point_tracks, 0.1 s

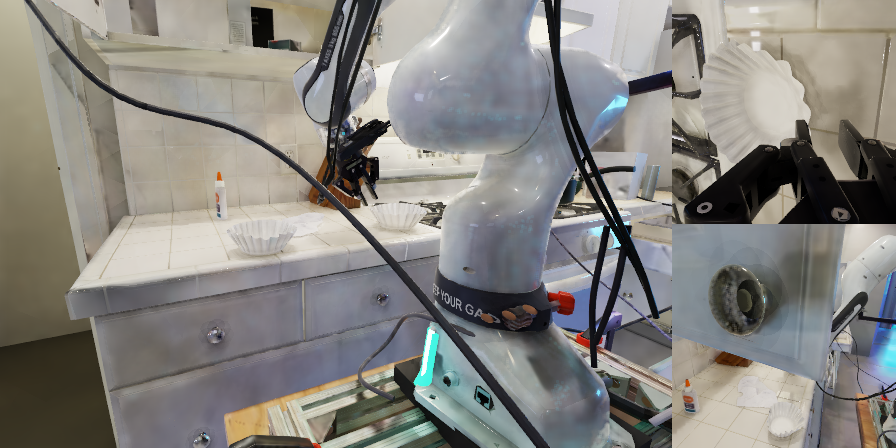R 84 -66 873, 44 80 39, -79 56 -24, 28. Camera 234, 0 -97 -24
0: (348.6, 157.2, 0.825)
1: (375.7, 193.3, 0.878)
2: (361.3, 203.3, 0.867)

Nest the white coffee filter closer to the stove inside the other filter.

0: (348.0, 156.9, 0.831)
1: (375.2, 192.5, 0.885)
2: (360.8, 202.6, 0.874)
